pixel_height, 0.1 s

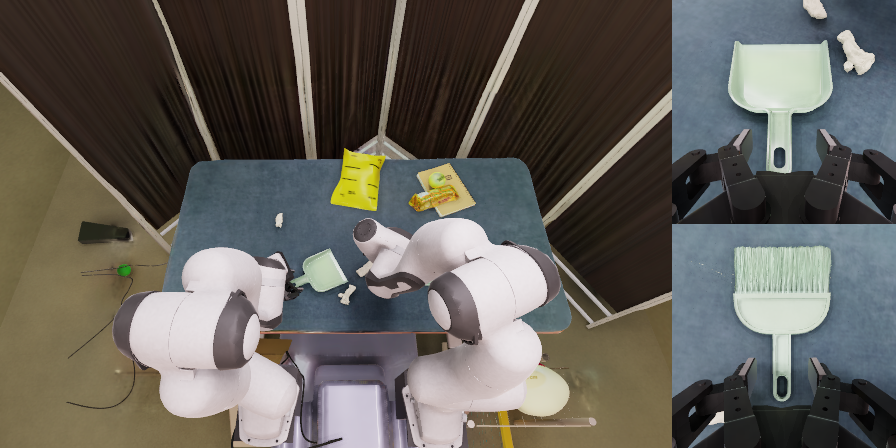R 183 1188 468, 35 94 5, 10 2 -100, 48. L -145 1173 415, 47 85 25, 46 1 -89, 60. Camera 1247, -1 88 47, 100 1 0

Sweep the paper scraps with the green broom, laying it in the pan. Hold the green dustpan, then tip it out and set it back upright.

R393269038498501501499 L295282048497500503501
